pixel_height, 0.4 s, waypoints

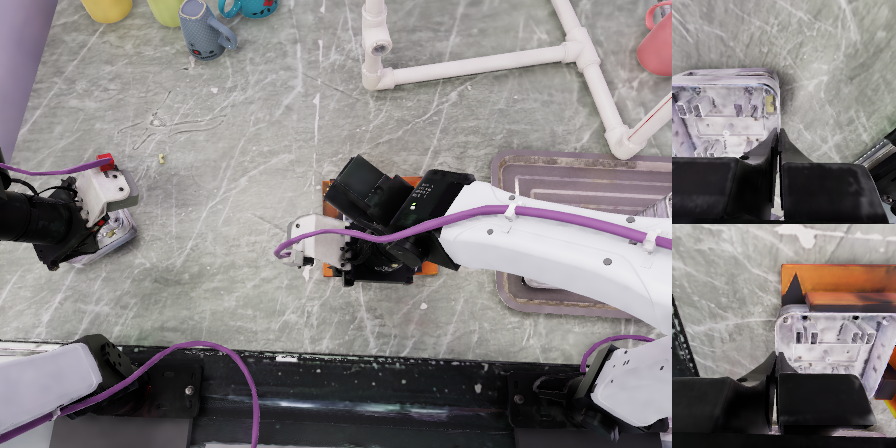R 44 666 166, -32 95 -2, -2 1 100, 2. L -365 658 207, 31 93 20, 53 1 -85, 2. Camera 706, -2 94 34, 100 2 0

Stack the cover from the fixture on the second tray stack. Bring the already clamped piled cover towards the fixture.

R382263094502511502498 L111235091501511501498
